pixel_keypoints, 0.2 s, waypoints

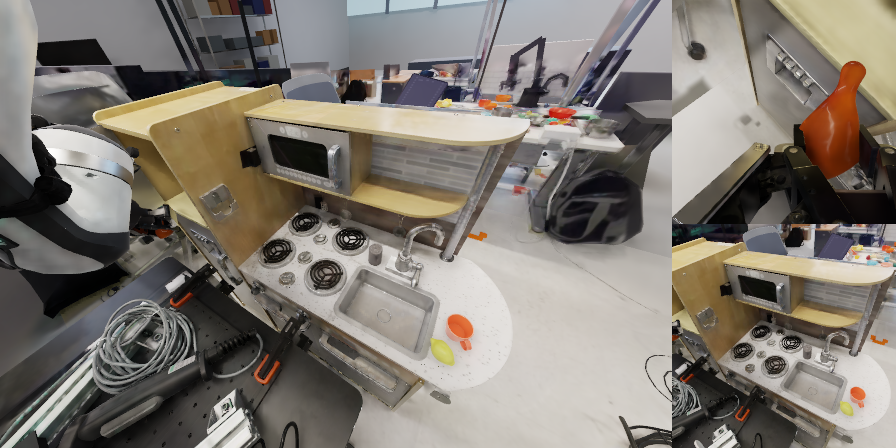R -426 12 531, -3 23 97, 95 -30 10, 41. Camera 574, -7 -73 -68

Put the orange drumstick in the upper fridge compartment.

R289488561321505550330501546
